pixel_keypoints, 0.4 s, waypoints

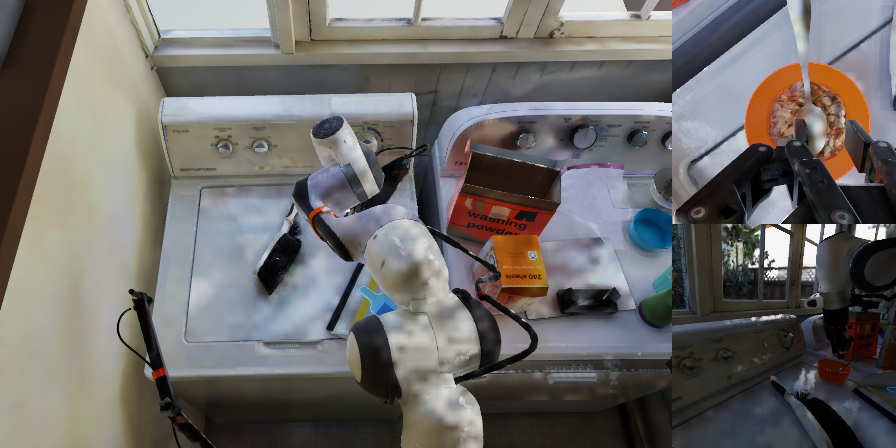R 90 -15 1290, 31 51 80, -57 78 -27, 31. Camera 1239, 0 -47 -88

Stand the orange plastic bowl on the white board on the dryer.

R517477468531496478519516483
